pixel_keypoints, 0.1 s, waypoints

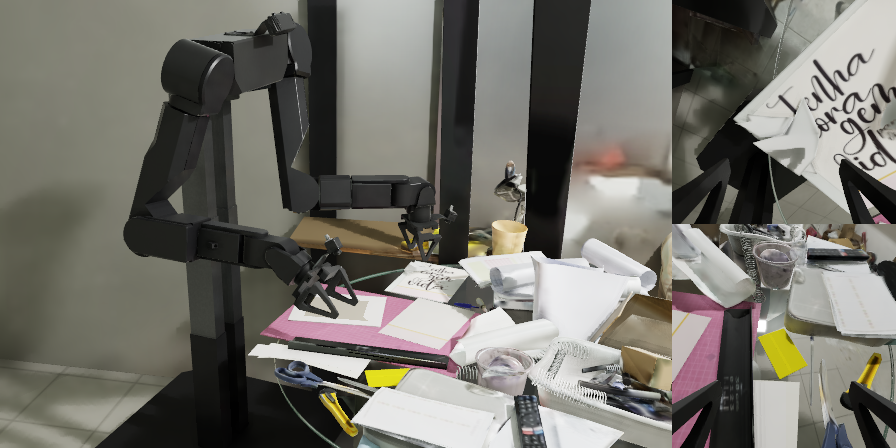R 14 167 1527, 75 62 -22, -40 16 -90, 99. L 220 71 2014, 0 94 35, 33 33 -88, 84. Base. Camera 813, 0 -94 -34

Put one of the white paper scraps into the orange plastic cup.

R463567500518612498496633502 L583481500591554499574531502 B500500500
